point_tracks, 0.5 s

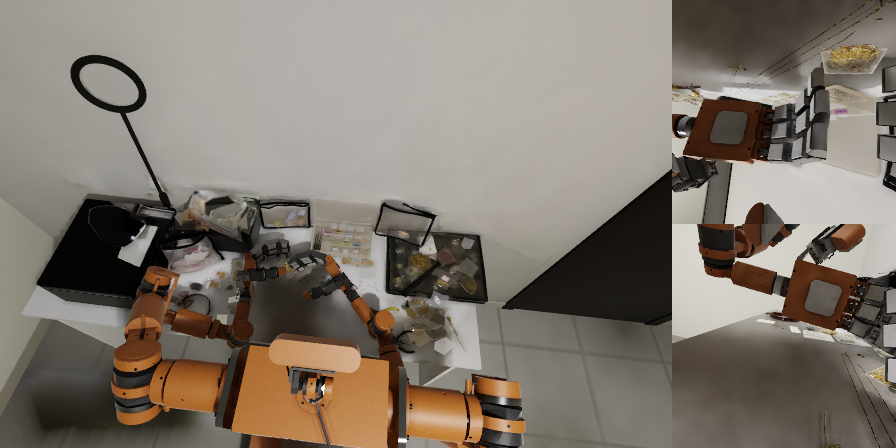R -115 235 1317, -78 58 -22, 31 5 -95, 112, tips -128 -32 146, -221 -158 111, -198 -190 109, -171 -216 95. L -196 161 1340, 99 7 -11, 12 -7 99, 114, tips -132 42 141, -207 170 112, -182 201 109, -154 225 96. Camera 1356, 2 -53 -85
0: (330.4, 268.4, 1.344)
1: (300.7, 284.4, 1.380)
2: (308.9, 292.4, 1.254)
3: (-0.128, -0.032, 0.146)
4: (-0.221, -0.158, 0.111)
5: (-0.198, -0.190, 0.109)
6: (-0.171, -0.216, 0.095)
10: (252.4, 264.5, 1.354)
11: (288.0, 264.0, 1.407)
12: (278.5, 270.8, 1.274)
13: (-0.132, 0.042, 0.141)
14: (-0.207, 0.170, 0.112)
15: (-0.182, 0.201, 0.109)
16: (-0.154, 0.225, 0.096)

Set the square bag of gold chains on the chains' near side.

0: (330.2, 268.9, 1.345)
1: (300.7, 285.2, 1.381)
2: (308.9, 293.2, 1.256)
3: (-0.128, -0.033, 0.146)
4: (-0.221, -0.158, 0.112)
6: (-0.170, -0.216, 0.095)
10: (252.9, 264.2, 1.360)
11: (288.3, 263.8, 1.412)
12: (278.7, 270.4, 1.280)
13: (-0.131, 0.042, 0.141)
14: (-0.208, 0.171, 0.111)
15: (-0.183, 0.201, 0.109)
